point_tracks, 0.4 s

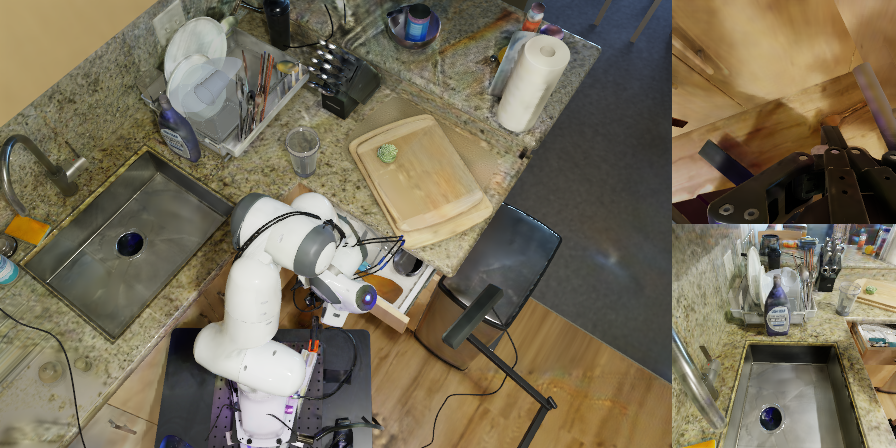R -71 208 1678, -43 6 90, 80 -45 41, 0. Camera 1482, 1 -45 -89
0: (329.4, 293.3, 1.569)
1: (310.5, 292.8, 1.674)
2: (315.8, 289.5, 1.682)

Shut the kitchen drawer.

0: (340.4, 276.7, 1.594)
1: (325.5, 270.4, 1.705)
2: (331.0, 267.5, 1.709)
